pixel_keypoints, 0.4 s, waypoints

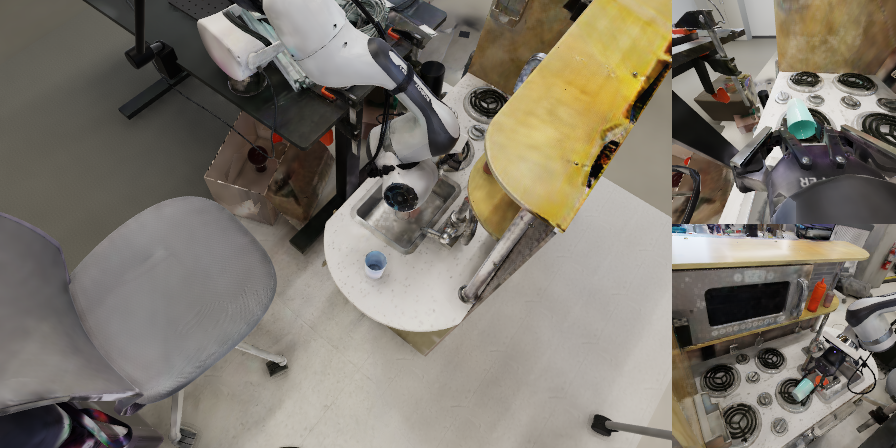R 270 -209 1094, 43 -48 77, 87 45 -21, 49. Camera 934, 0 -45 -89

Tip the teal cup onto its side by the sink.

R594410512602378504613385511
